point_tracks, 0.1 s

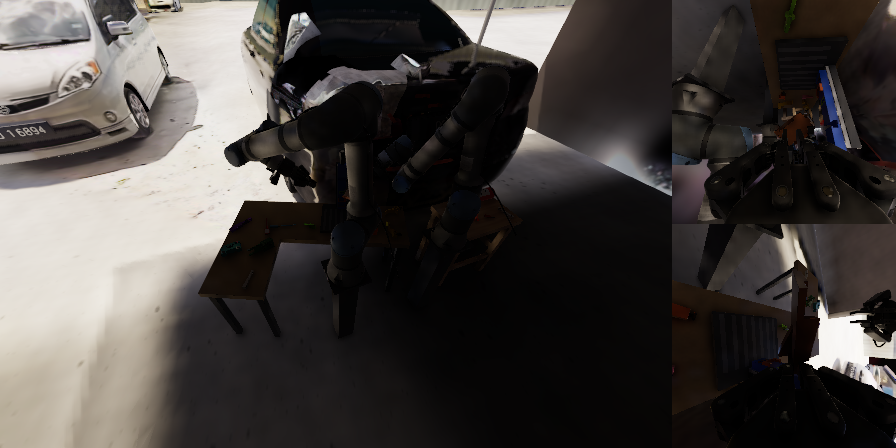R 84 -187 1188, -74 57 35, -66 -56 -50, 7. L -103 -180 1097, 79 45 41, 5 -71 70, 16. Camera 1448, 0 -70 -71
0: (372.8, 169.6, 1.147)
1: (354.9, 187.3, 1.195)
2: (351.4, 183.7, 1.182)
10: (289.9, 169.4, 1.047)
11: (313.6, 181.5, 1.109)
12: (312.7, 186.4, 1.084)

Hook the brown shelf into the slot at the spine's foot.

0: (372.7, 170.0, 1.147)
1: (354.3, 187.2, 1.193)
2: (351.7, 184.5, 1.183)
10: (289.8, 169.3, 1.047)
11: (313.4, 181.4, 1.109)
12: (312.5, 186.3, 1.084)
